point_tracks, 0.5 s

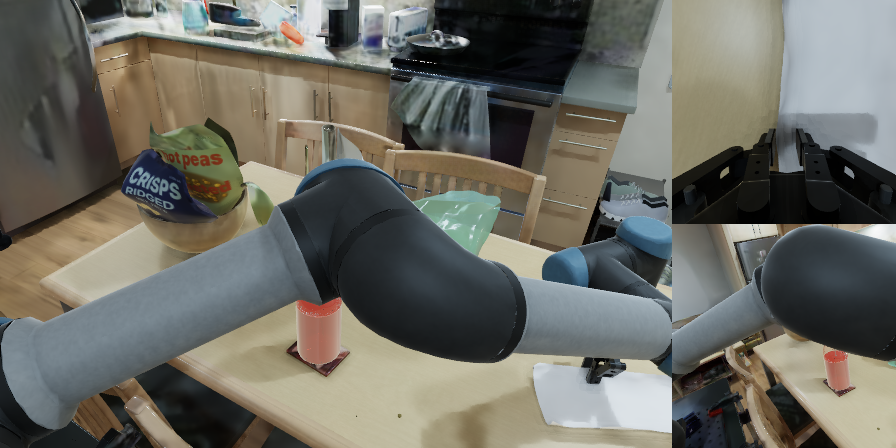R 459 260 876, 0 85 53, -12 53 -84, 22. Camera 719, 1 -84 -54
0: (612.6, 319.2, 0.813)
1: (588.7, 360.2, 0.894)
2: (596.1, 378.3, 0.859)

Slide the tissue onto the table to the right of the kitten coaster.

0: (612.8, 321.2, 0.813)
1: (590.3, 365.7, 0.887)
2: (594.5, 376.0, 0.867)
